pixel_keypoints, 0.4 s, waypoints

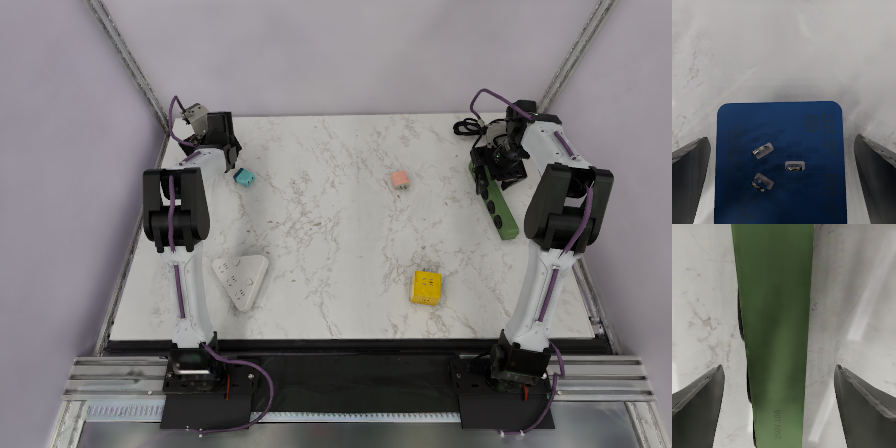R 414 -101 985, -3 26 97, 98 -17 7, 67. L -361 -201 1066, -58 -27 77, 73 -60 33, 86. Camera 855, -3 -50 -87

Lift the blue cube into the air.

R674419503639449503667443502 L390405499390383498361410500
